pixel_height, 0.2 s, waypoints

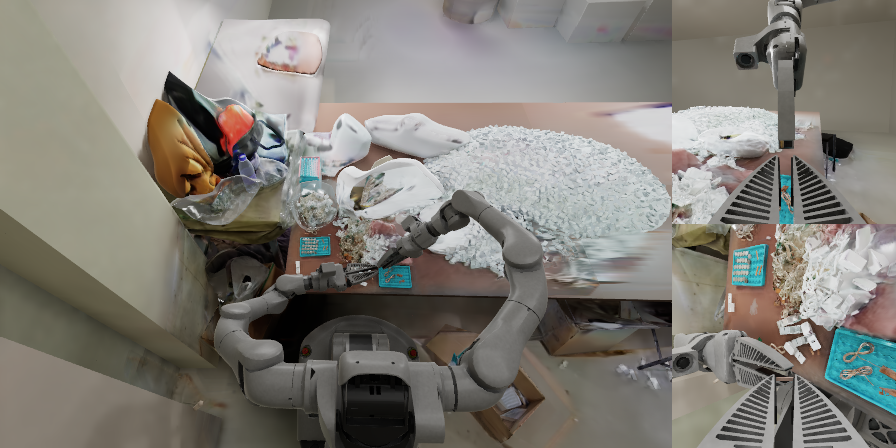R 142 1164 613, -63 77 -13, 75 64 15, 18. L 110 1194 608, 98 0 19, 19 0 -98, 13. Camera 1296, -2 82 57, 100 3 0

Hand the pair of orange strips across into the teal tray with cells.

R383265132500500500499 L376268110500500500501
